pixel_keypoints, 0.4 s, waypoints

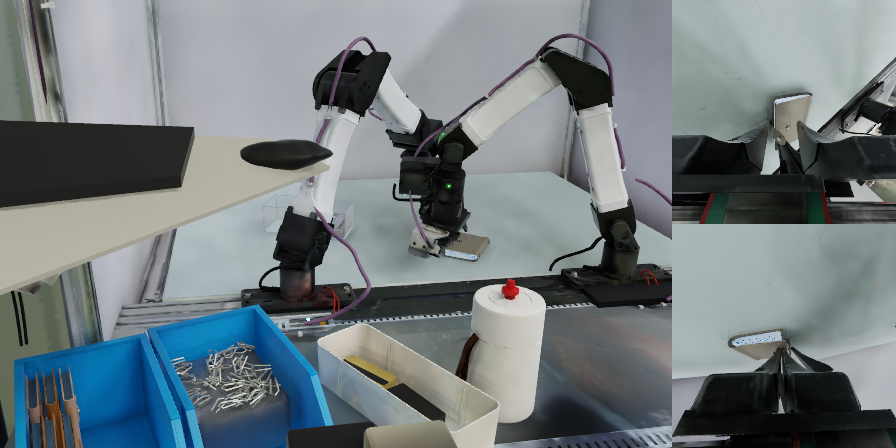R 238 35 1361, 2 78 63, -87 -30 40, 0. L 257 9 1411, 54 76 36, 81 -35 -47, 42. Camera 534, 0 -94 -35

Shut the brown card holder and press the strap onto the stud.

R616464503616536500608533500 L588445494625506492603520488
